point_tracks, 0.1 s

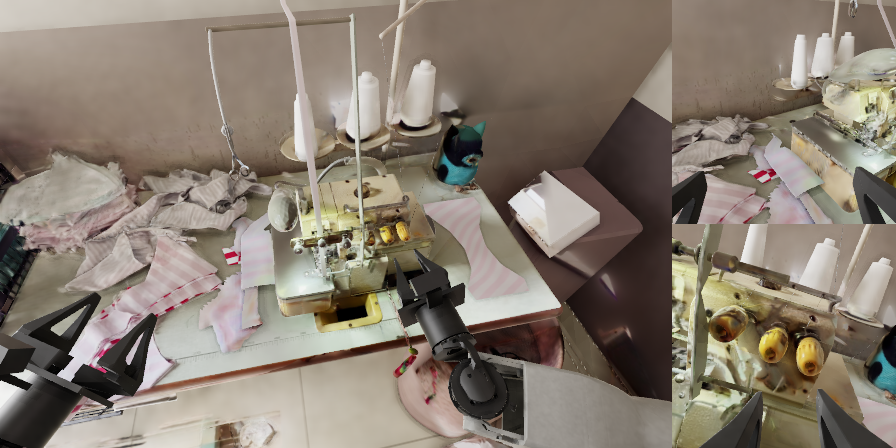R 119 61 551, -29 -72 63, 92 -40 -4, 33. L -274 112 419, 33 -71 62, 94 25 -22, 89. Base. Head -10 50. Camera 622, 0 -65 -76
0: (443.2, 327.0, 0.476)
1: (392.9, 266.9, 0.552)
2: (422.5, 254.3, 0.550)
10: (34.1, 413.9, 0.345)
11: (154.6, 326.4, 0.407)
12: (85.4, 299.6, 0.431)
base: (0.000, 0.000, 0.000)
head: (-0.175, 0.866)

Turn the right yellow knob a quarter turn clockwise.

0: (441.5, 329.1, 0.471)
1: (395.1, 269.1, 0.555)
2: (422.8, 253.4, 0.540)
10: (34.1, 413.9, 0.345)
11: (154.3, 326.2, 0.407)
12: (85.6, 299.8, 0.431)
base: (0.000, 0.000, -0.001)
